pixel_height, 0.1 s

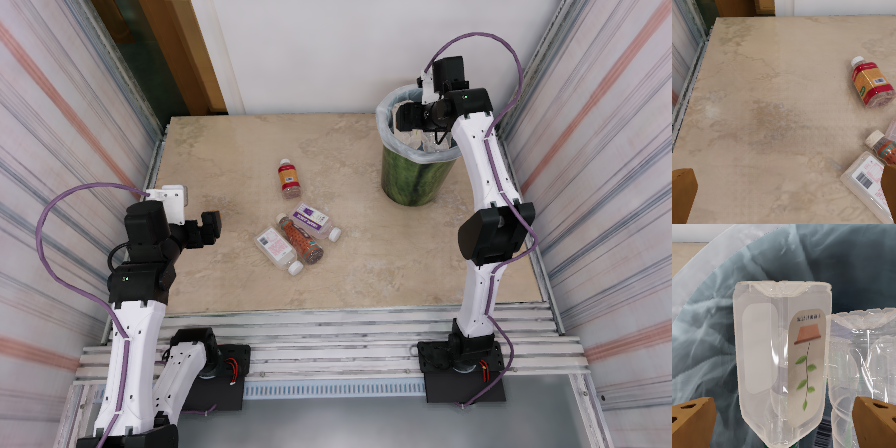R 202 693 682, -19 78 60, 98 12 15, 69. L -321 705 413, -5 57 82, 100 0 5, 92. Camera 969, 0 87 49, 100 0 0

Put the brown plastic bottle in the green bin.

R418121267501502496500 L188217264500500500501
